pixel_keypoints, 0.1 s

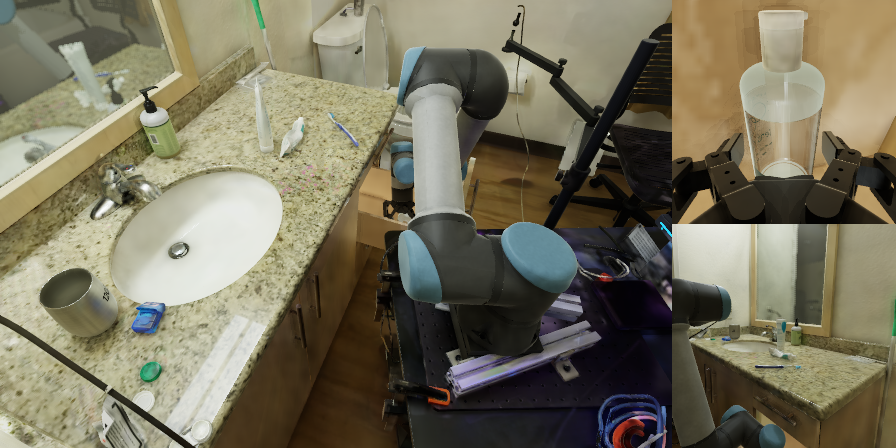R 243 7 1354, 8 91 41, 92 9 -39, 70. Camera 618, 0 -67 -74

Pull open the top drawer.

R567456496553500498580504495
